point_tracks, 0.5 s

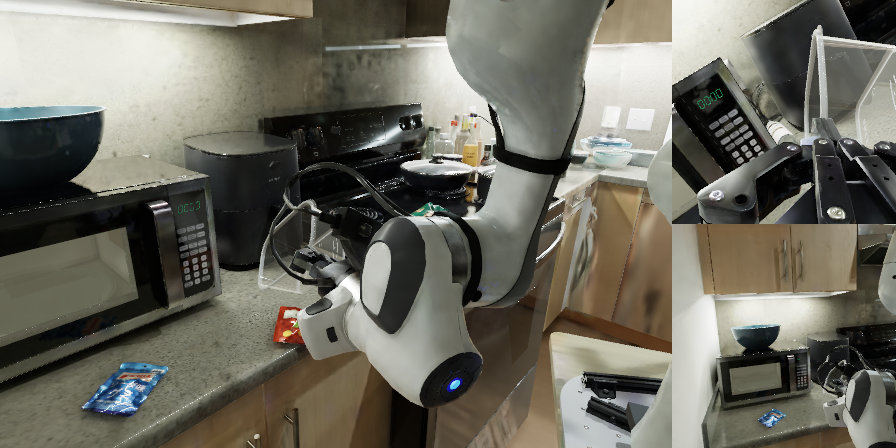R -42 48 689, -43 -29 85, 79 33 52, 2. Camera 475, 0 -94 -34
0: (343.7, 285.0, 0.587)
1: (304.2, 251.8, 0.683)
2: (315.5, 255.9, 0.694)

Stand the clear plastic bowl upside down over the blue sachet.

0: (307.3, 306.4, 0.540)
1: (266.6, 275.0, 0.637)
2: (279.3, 272.7, 0.646)
